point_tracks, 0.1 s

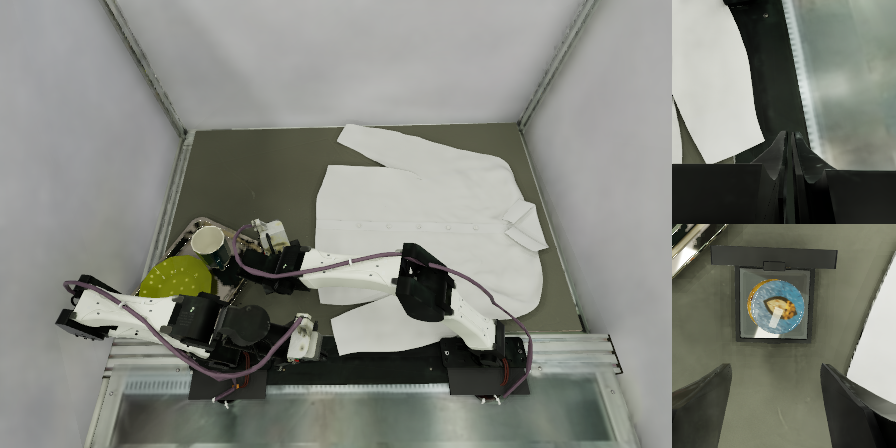R -127 128 943, -17 -11 98, 93 -34 13, 63. L -28 259 729, 90 32 28, -15 86 -48, 3. Camera 953, -3 -50 -87
0: (288.2, 287.1, 0.826)
1: (270.6, 280.1, 0.938)
2: (301.4, 268.5, 0.948)
10: (263.4, 341.3, 0.695)
11: (320.8, 361.5, 0.724)
12: (322.9, 349.3, 0.735)

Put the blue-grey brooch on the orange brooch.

0: (288.7, 286.3, 0.812)
1: (270.4, 277.8, 0.924)
2: (301.8, 266.8, 0.935)
10: (263.4, 341.3, 0.695)
11: (320.9, 361.2, 0.724)
12: (322.8, 349.5, 0.735)
